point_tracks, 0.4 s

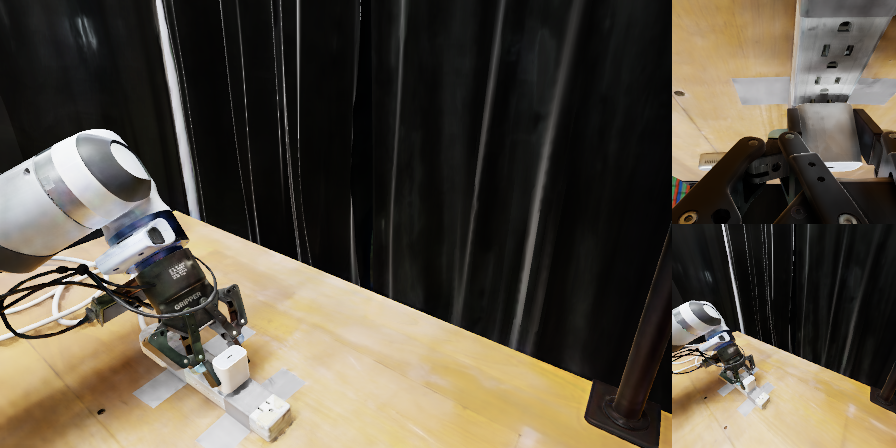R -143 190 533, 52 85 0, 59 -36 72, 42. Camera 451, 0 -90 -43
0: (180.0, 290.2, 0.533)
1: (208.0, 383.3, 0.511)
2: (245.1, 354.3, 0.555)

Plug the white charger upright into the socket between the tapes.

0: (181.8, 301.9, 0.540)
1: (221.7, 384.3, 0.533)
2: (234.9, 373.6, 0.549)
